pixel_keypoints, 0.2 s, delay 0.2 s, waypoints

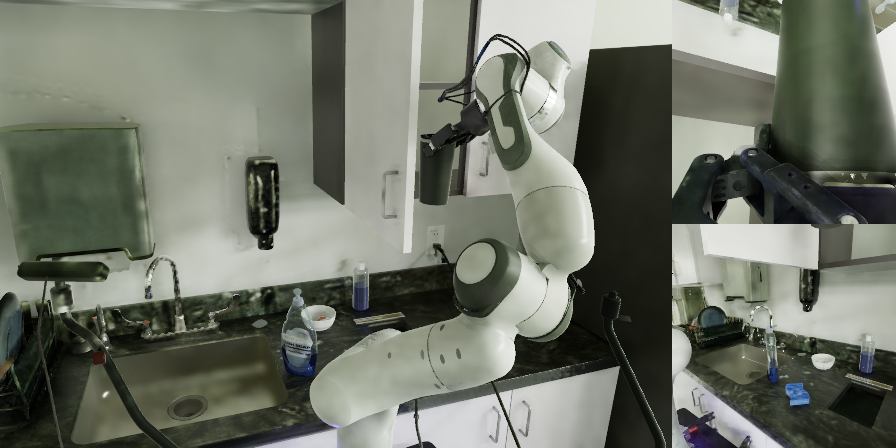R 243 -175 1185, -55 46 69, -70 19 -69, 85. Camera 818, 0 -96 -29

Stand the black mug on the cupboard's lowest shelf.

R629341503600382492585386515
